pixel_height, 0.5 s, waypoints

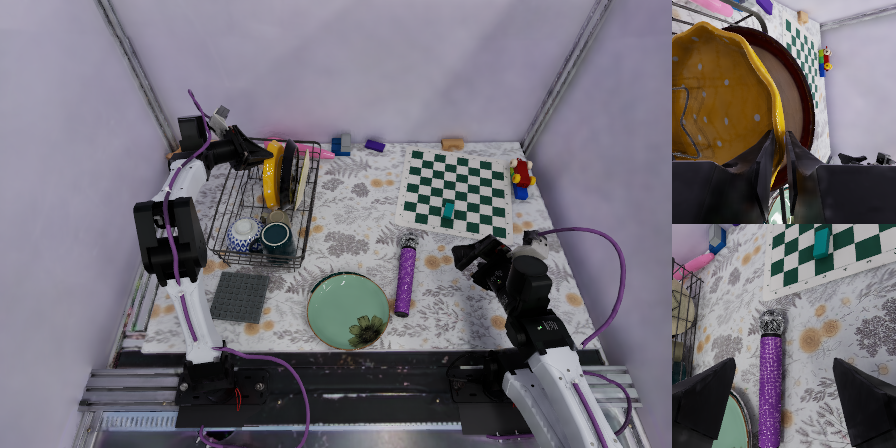R 307 759 434, -7 34 94, 80 59 -15, 86. L -184 716 718, 74 31 60, 48 -87 -14, 9. Camera 917, 0 82 57, 100 0 0

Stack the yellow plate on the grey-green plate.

L257116324505504497491
